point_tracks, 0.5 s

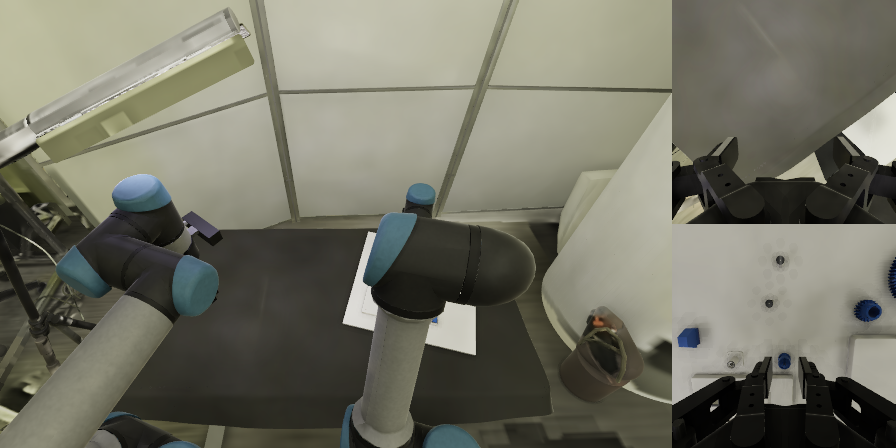R 237 118 1146, 2 69 72, 96 17 -20, 25. L -303 143 771, 4 67 74, 78 44 -44, 85. Camera 970, -2 -69 -72
0: (413.0, 235.5, 1.060)
1: (401.2, 258.5, 1.151)
2: (415.0, 261.2, 1.142)
10: (178.7, 256.0, 0.682)
11: (213.8, 301.5, 0.748)
12: (185.0, 276.7, 0.794)

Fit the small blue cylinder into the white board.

0: (412.5, 236.3, 1.057)
1: (400.7, 259.3, 1.148)
2: (414.6, 262.0, 1.139)
